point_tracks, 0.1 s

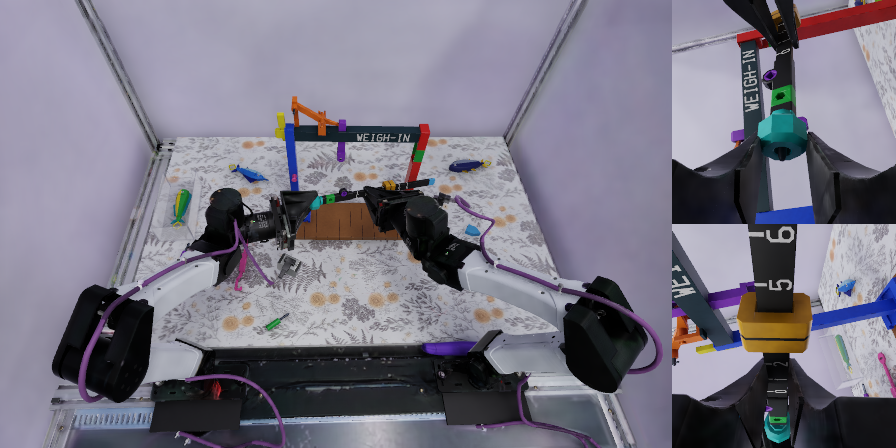R 76 -69 845, -32 -64 70, -4 75 67, 16. L -51 -47 813, 95 -18 24, -15 41 90, 32. Camera 899, 2 -57 -82
0: (393.6, 228.1, 0.761)
1: (371.4, 186.1, 0.833)
2: (369.8, 199.2, 0.857)
10: (254.8, 211.6, 0.784)
11: (310.6, 207.2, 0.836)
12: (312.9, 195.8, 0.789)

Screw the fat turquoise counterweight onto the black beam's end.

0: (394.3, 228.3, 0.762)
1: (371.8, 189.6, 0.840)
2: (371.0, 196.9, 0.853)
10: (254.5, 212.6, 0.785)
11: (310.9, 205.1, 0.824)
12: (311.8, 200.7, 0.806)
